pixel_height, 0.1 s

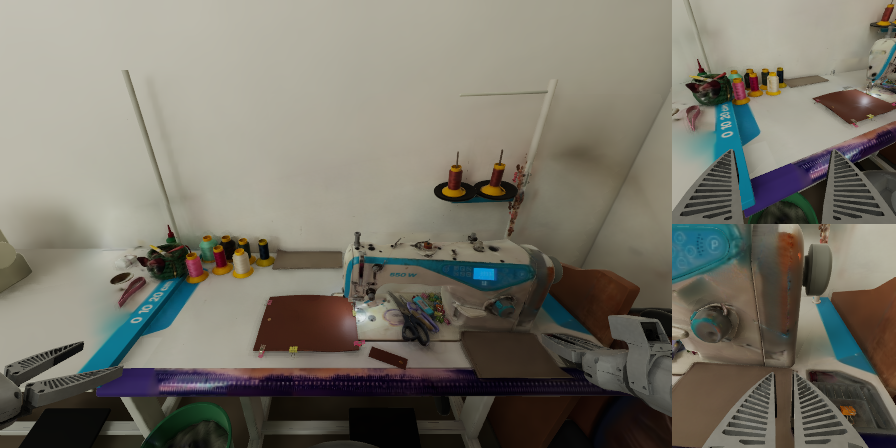R 502 523 438, -5 53 84, 100 0 5, 21. L -466 473 351, 37 47 80, 91 0 -41, 119. Base. Camera 582, 0 45 89, 100 0 0

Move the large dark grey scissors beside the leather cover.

R548339060500499499501 L096359109500500500501 B500500500
